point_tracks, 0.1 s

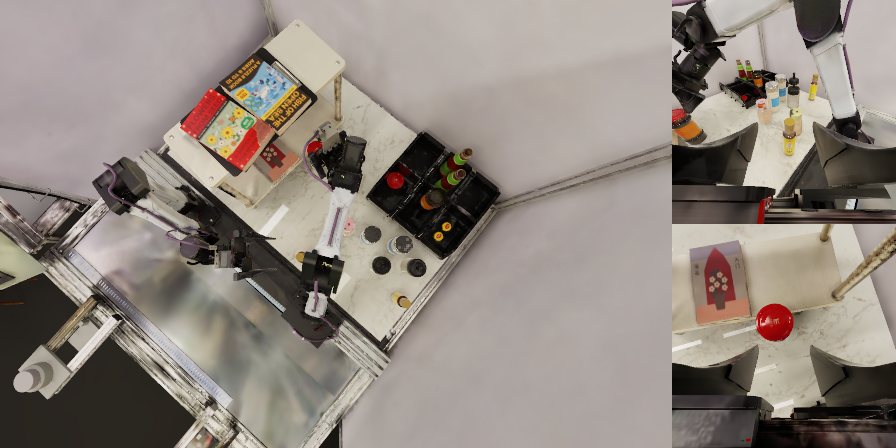R -28 -229 906, -45 -59 67, 82 -57 5, 84. L -195 90 801, 98 -3 -17, 2 99 -11, 86. Camera 1024, -1 -13 -99
0: (344.7, 172.4, 0.825)
1: (315.2, 164.7, 0.903)
2: (340.3, 147.5, 0.908)
10: (233.6, 254.7, 0.822)
11: (270.4, 272.1, 0.796)
12: (270.8, 236.4, 0.807)

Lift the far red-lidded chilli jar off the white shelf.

0: (344.0, 173.1, 0.824)
1: (313.2, 166.0, 0.898)
2: (338.2, 148.3, 0.907)
